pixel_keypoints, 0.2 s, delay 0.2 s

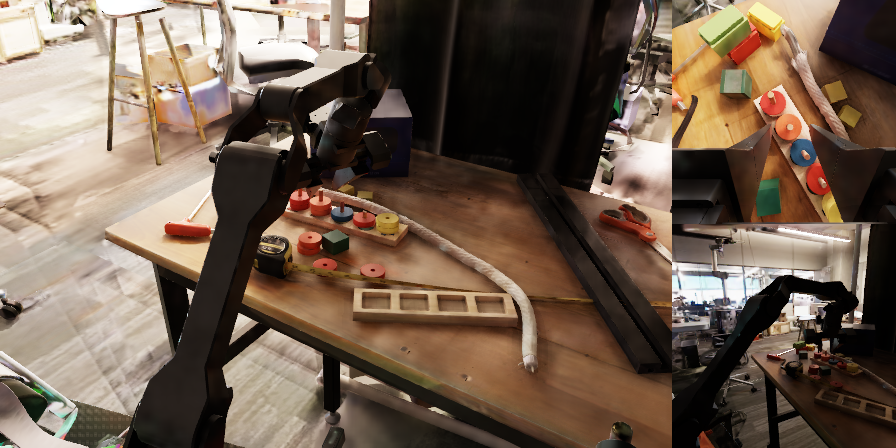R -21 -59 1029, -24 56 79, 86 -25 44, 43. Camera 519, 0 -87 -50

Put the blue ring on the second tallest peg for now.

R513376493479455495510442493
